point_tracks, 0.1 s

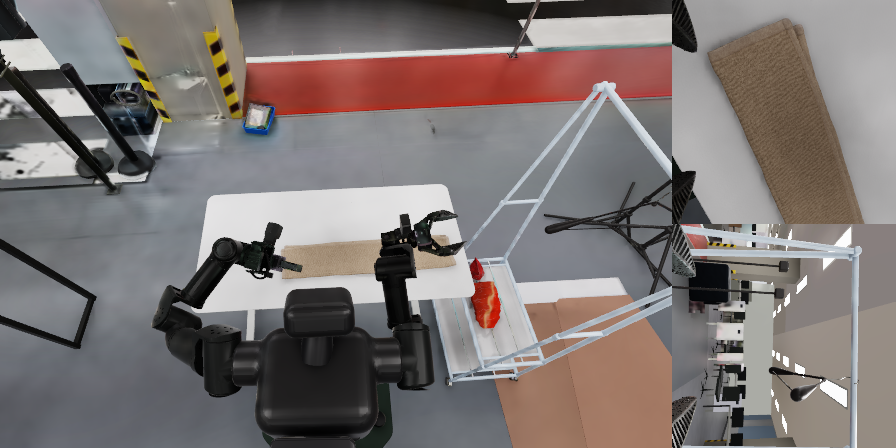R 418 13 1107, 96 -21 -18, 8 83 -55, 96. L -176 163 1338, 32 23 92, 91 18 -36, 96. Camera 1411, 0 -51 -86
0: (429.2, 235.6, 1.129)
1: (462.2, 213.2, 1.139)
2: (472.6, 243.7, 1.076)
10: (275.2, 262.4, 1.227)
11: (303.5, 269.8, 1.317)
12: (277.4, 262.9, 1.359)

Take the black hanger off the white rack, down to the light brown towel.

0: (435.7, 230.2, 1.117)
1: (471.7, 209.9, 1.118)
2: (478.9, 241.4, 1.057)
10: (274.8, 262.2, 1.227)
11: (302.8, 269.6, 1.318)
12: (276.7, 262.5, 1.359)
